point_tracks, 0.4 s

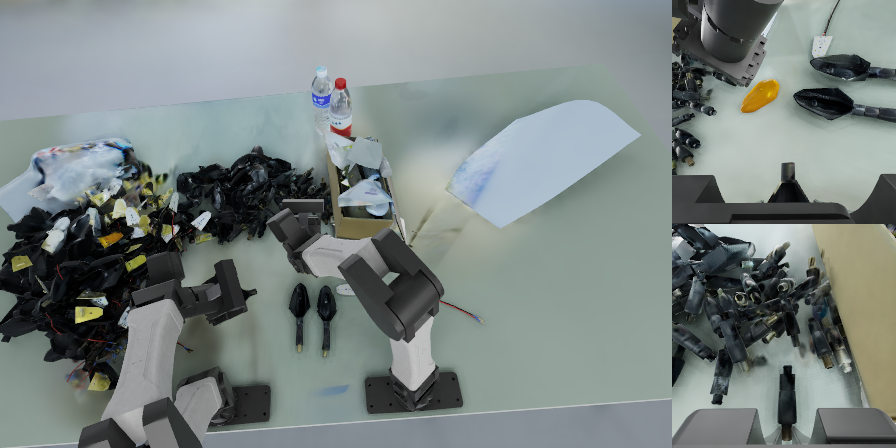R -72 53 946, 0 -28 96, 100 0 0, 8. L -224 165 818, 59 0 81, 34 91 -25, 44. Camera 844, -2 -53 -85
0: (304.3, 261.9, 0.831)
1: (302.9, 244.4, 0.946)
2: (313.5, 244.4, 0.946)
10: (187.8, 307.1, 0.721)
11: (240.7, 310.7, 0.810)
12: (233.0, 283.6, 0.826)

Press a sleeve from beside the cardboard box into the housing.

0: (305.1, 261.2, 0.831)
1: (306.4, 243.4, 0.946)
2: (314.0, 243.4, 0.945)
10: (187.8, 307.0, 0.721)
11: (238.0, 301.3, 0.815)
12: (235.6, 292.8, 0.820)
